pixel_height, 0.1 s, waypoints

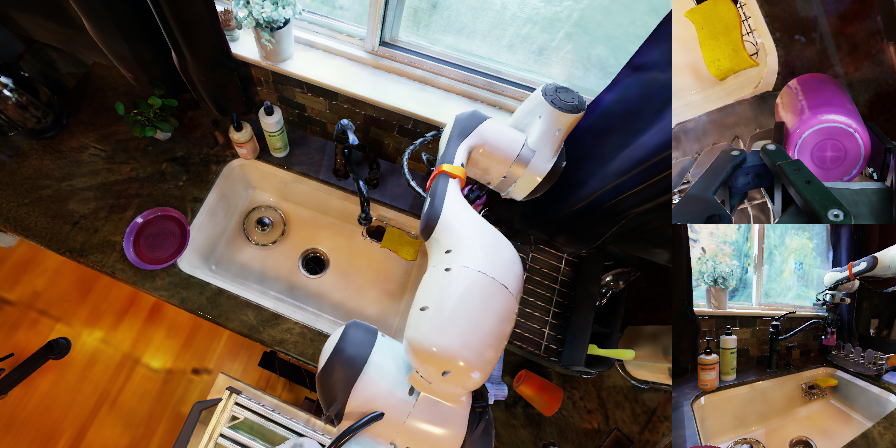R 344 734 328, 0 100 -1, 72 1 69, 61. Camera 912, 1 94 33, 100 -1 0

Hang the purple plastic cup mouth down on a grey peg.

R470201160501500500460
